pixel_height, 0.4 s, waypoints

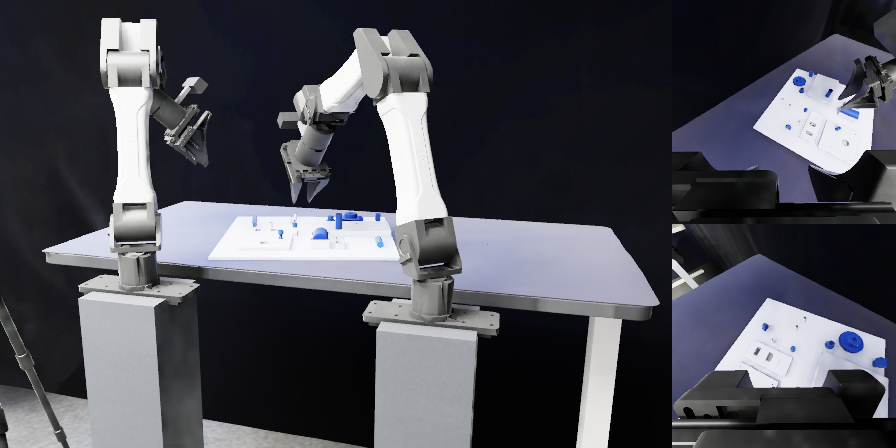R -74 243 1326, -32 71 63, 90 1 44, 33. L -317 171 1401, 67 65 36, 49 -2 -87, 74. Camera 343, 0 22 98, 100 0 0

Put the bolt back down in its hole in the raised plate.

R287201101500488499499 L198161171
